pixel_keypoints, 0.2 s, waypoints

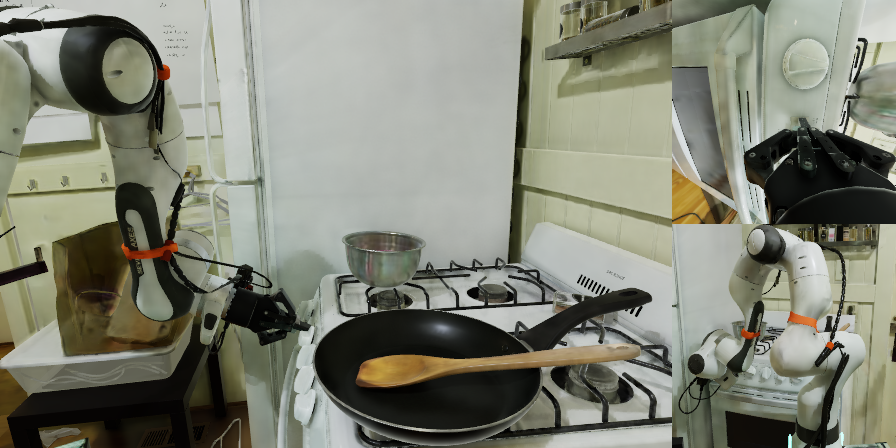R -66 219 862, 93 34 13, 36 -92 -16, 0. Camera 336, -4 -98 -21

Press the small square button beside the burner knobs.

R420630504471664505476648504
